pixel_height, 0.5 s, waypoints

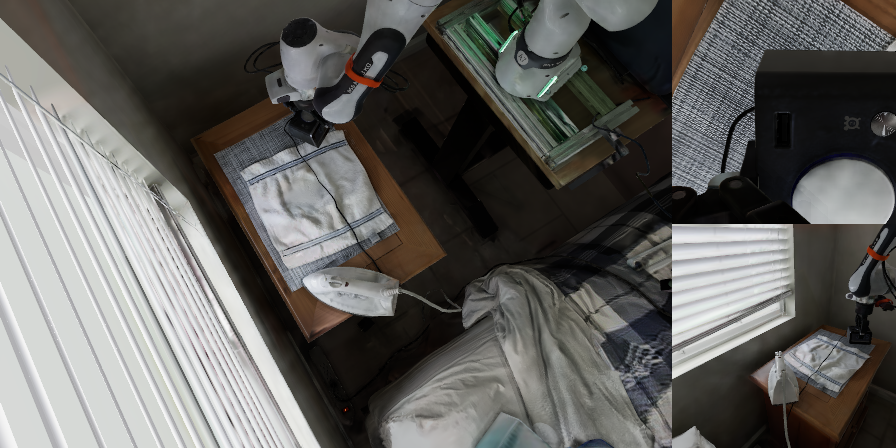R -63 1055 560, 2 100 -1, 88 -3 -47, 77. Camera 1144, 0 97 26, 100 0 0

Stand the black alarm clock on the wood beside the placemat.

R298099081502576502461
